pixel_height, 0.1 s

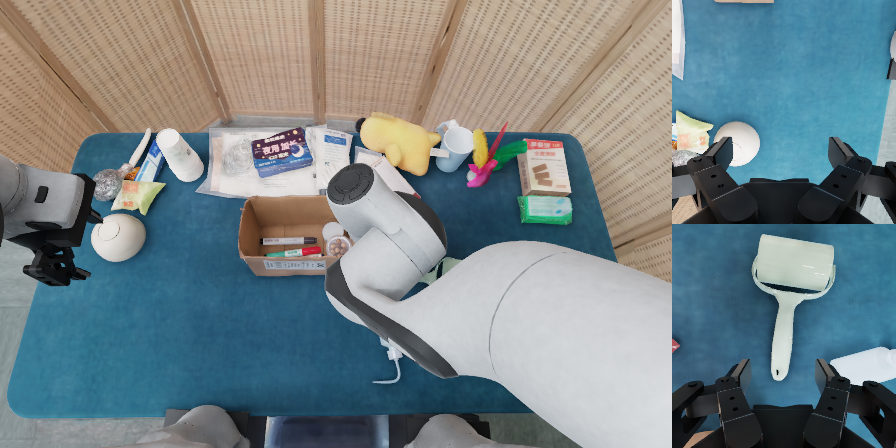R 138 734 208, 34 94 -6, -6 -5 -100, 58. L -391 563 182, -1 100 -1, 2 -1 -100, 85. Camera 855, 1 93 37, 100 -2 0

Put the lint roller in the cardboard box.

R399264105502510499501 L089247292500500500501
